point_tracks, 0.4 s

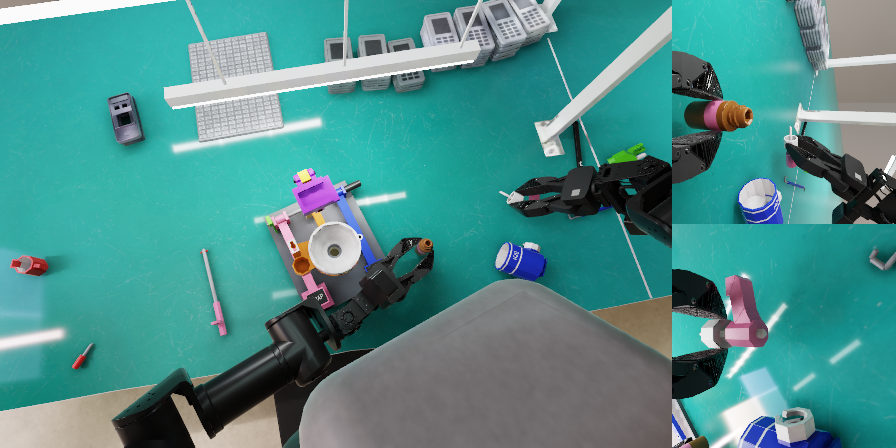R 406 -55 855, -53 6 84, -45 82 -34, 29. L 192 51 831, 72 -55 42, 67 71 -21, 30. Camera 861, 0 -27 -96
0: (573.2, 192.5, 0.754)
1: (519.7, 190.7, 0.864)
2: (513.4, 208.1, 0.847)
10: (387.5, 281.3, 0.780)
11: (432.2, 255.8, 0.826)
12: (415.9, 239.3, 0.836)

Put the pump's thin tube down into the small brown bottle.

0: (573.2, 192.6, 0.754)
1: (517.9, 195.8, 0.859)
2: (515.3, 203.0, 0.852)
10: (387.5, 281.5, 0.786)
11: (427.1, 251.4, 0.835)
12: (420.6, 244.7, 0.839)
